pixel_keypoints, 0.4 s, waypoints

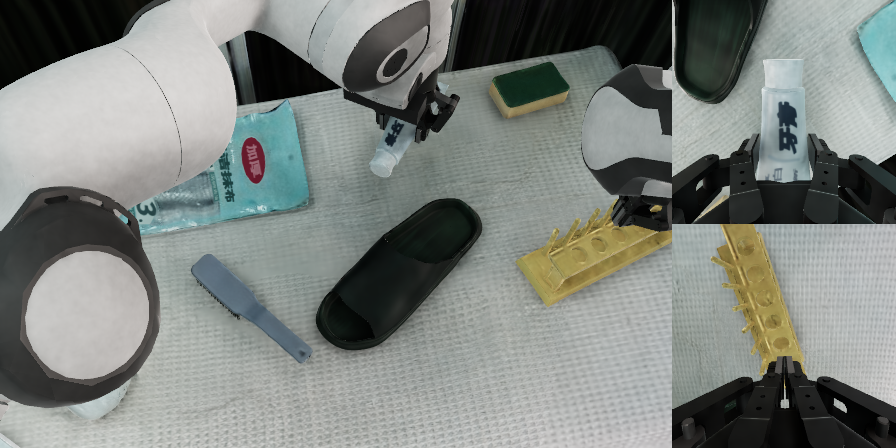R 335 -14 784, 0 49 87, 14 86 -48, 2. L 89 -134 911, 5 43 90, -90 -38 23, 42. Camera 849, 0 -49 -87

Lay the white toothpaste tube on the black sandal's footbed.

R832392500784473499790492501 L611360448600424453614440460
